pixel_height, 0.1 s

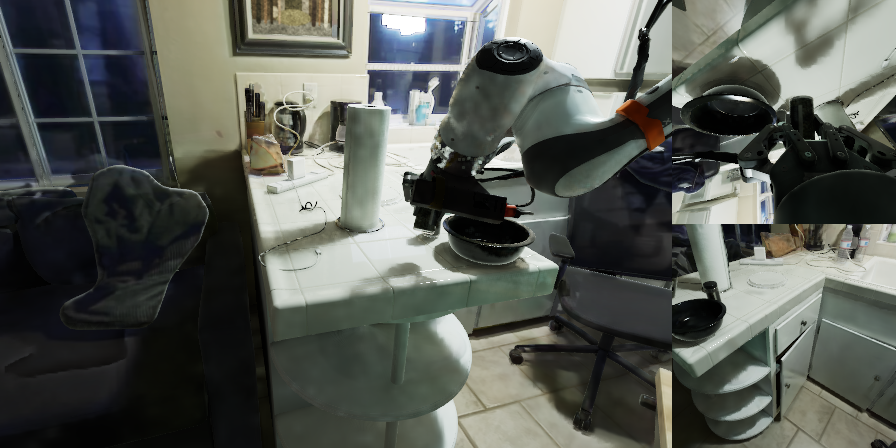R 186 242 660, -4 79 62, -97 -18 17, 43. Camera 341, 1 38 93, 100 -1 0

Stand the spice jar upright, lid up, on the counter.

R415215093521492489460
